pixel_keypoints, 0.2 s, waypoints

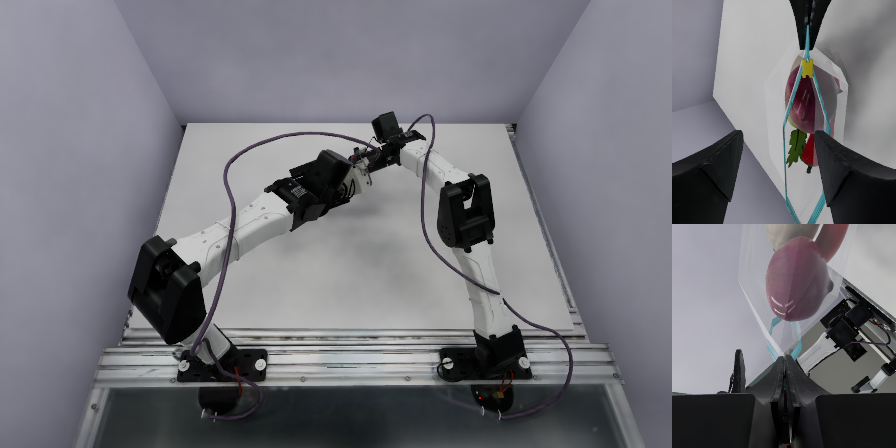R -10 -116 887, -92 33 19, 38 87 32, 2. L -67 -94 820, 2 -35 94, 37 87 31, 60. Camera 856, 0 -50 -86

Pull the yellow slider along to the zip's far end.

R539410501496432505498438502 L467460493480462495465413491
